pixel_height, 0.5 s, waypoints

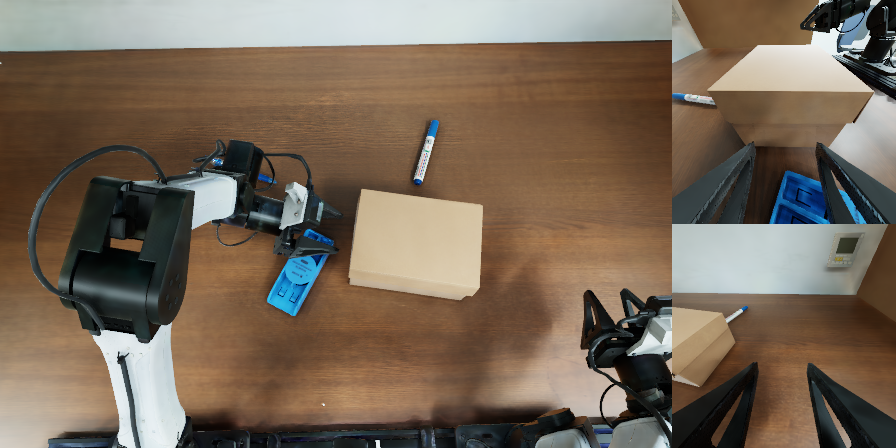R 392 661 138, -4 31 95, 100 1 4, 51. L 3 733 262, 94 33 -13, -14 -1 -99, 58. Camera 791, 1 94 35, 100 -1 0

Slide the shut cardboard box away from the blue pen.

R608298130500500500501 L366238053498494500501
